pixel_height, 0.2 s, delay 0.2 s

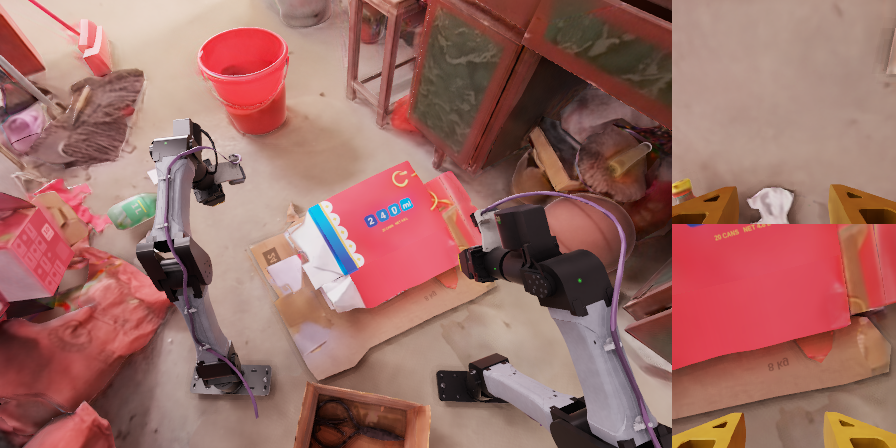R 274 641 315, -13 83 54, 97 0 22, 30. L -346 743 570, 0 96 28, 40 26 -88, 34. Camera 966, -2 85 53, 100 2 0

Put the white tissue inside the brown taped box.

R475257325500500500501 L200196205493495504500
